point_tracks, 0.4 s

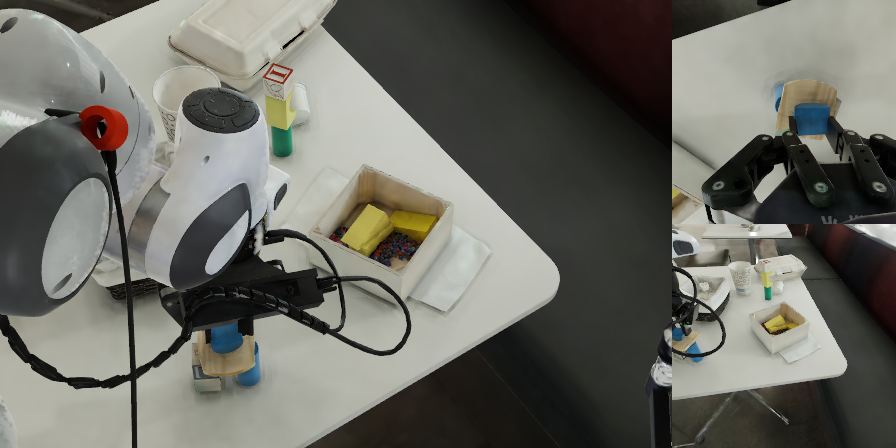R -126 115 1280, -7 63 77, -95 18 -24, 35. Camera 1163, 0 -63 -78
0: (222.7, 262.1, 1.187)
1: (247.4, 321.9, 1.286)
2: (199.1, 332.1, 1.273)

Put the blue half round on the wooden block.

0: (224.2, 265.3, 1.189)
1: (233.4, 327.9, 1.284)
2: (215.9, 331.7, 1.279)
